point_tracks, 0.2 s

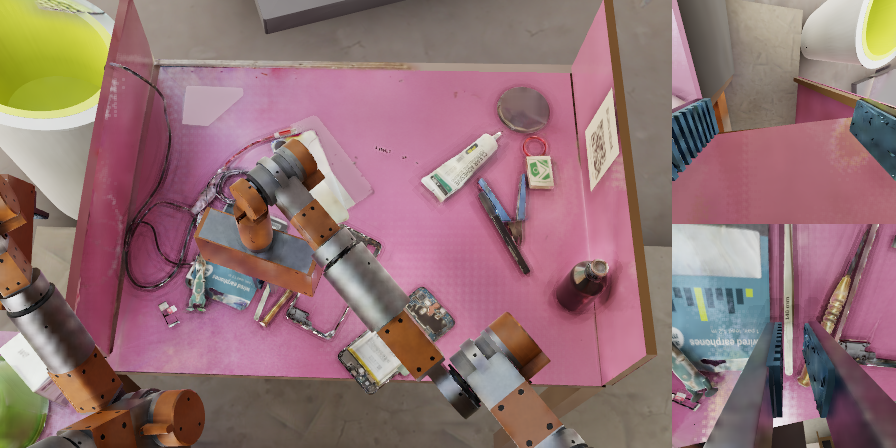R -97 81 1188, 0 38 93, 94 31 -13, 13. L -403 37 1120, 0 11 99, 1 -99 11, 88. Camera 1166, 0 -38 -92
0: (260.8, 251.7, 1.077)
1: (257.0, 277.4, 1.190)
2: (278.4, 284.8, 1.186)
10: (-0.3, 244.0, 1.001)
11: (37.3, 211.3, 1.126)
12: (33.6, 291.7, 1.114)

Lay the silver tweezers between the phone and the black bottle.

0: (260.0, 252.6, 1.078)
1: (256.6, 278.2, 1.191)
2: (277.6, 285.5, 1.187)
10: (1.0, 244.8, 1.003)
11: (38.5, 212.2, 1.128)
12: (34.7, 292.4, 1.116)
